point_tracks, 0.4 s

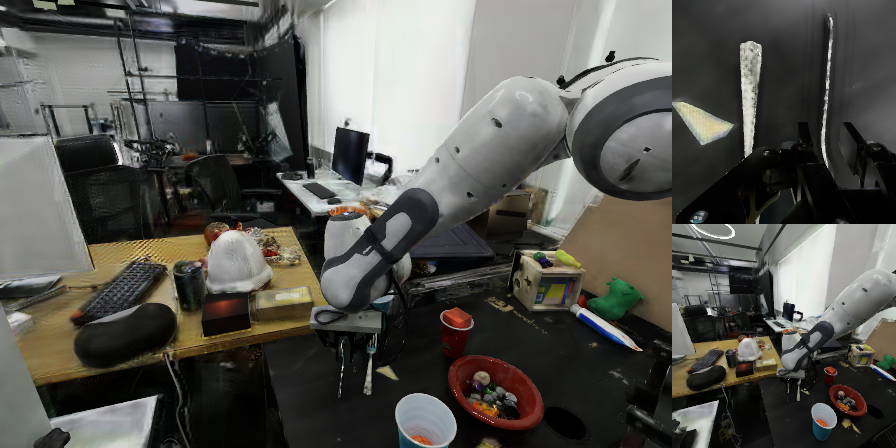R 20 305 754, 0 94 35, -99 -4 10, 28. Camera 592, 1 -94 -35
0: (345.0, 312.0, 0.712)
1: (354.9, 356.5, 0.751)
2: (334.1, 354.8, 0.756)

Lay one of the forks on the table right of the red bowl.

0: (343.8, 322.5, 0.727)
1: (353.2, 365.6, 0.767)
2: (333.1, 363.9, 0.771)
